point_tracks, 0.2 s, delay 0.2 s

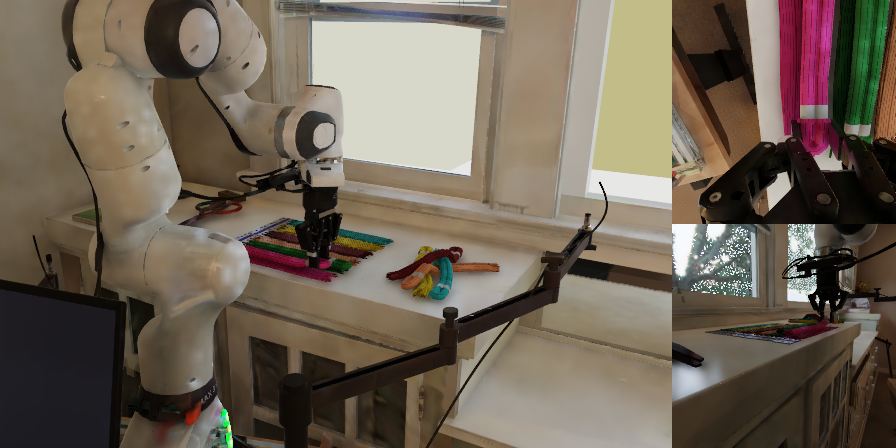R -35 73 1304, -3 96 29, 54 -23 81, 30. Camera 513, 1 -95 -32
0: (320.0, 202.6, 1.269)
1: (311.9, 263.1, 1.284)
2: (325.7, 256.3, 1.325)

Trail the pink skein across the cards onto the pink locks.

0: (325.8, 208.9, 1.257)
1: (323.3, 267.4, 1.286)
2: (328.6, 264.2, 1.303)
